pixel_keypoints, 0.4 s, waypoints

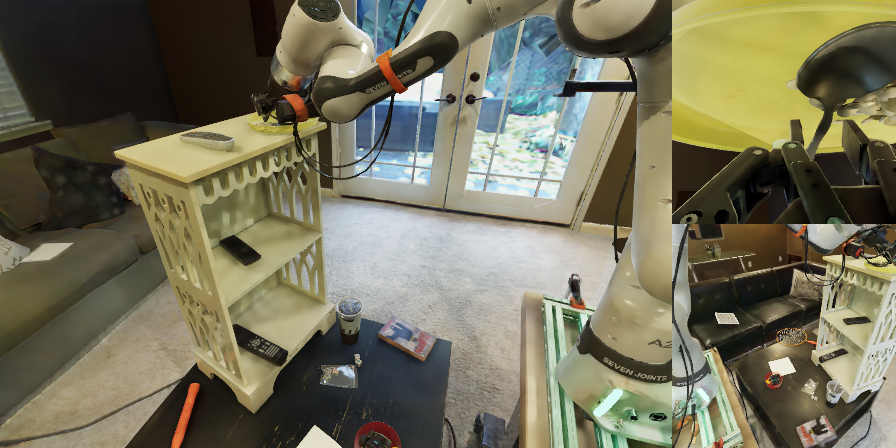R -164 -277 848, -40 24 88, -83 30 -46, 31. Camera 964, -3 -85 -52

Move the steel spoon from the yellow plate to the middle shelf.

R448297503439337495432339511
